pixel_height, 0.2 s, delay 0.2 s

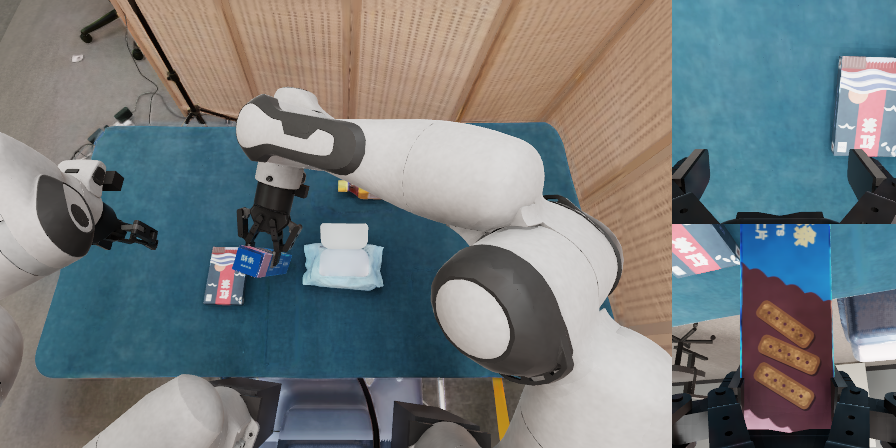R -166 682 207, -26 57 -78, 95 -1 -32, 45. L -423 645 221, 0 100 0, 100 0 -1, 85. Camera 867, -2 93 38, 100 2 0

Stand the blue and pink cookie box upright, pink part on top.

R263249179480508508460 L131244222500500500501
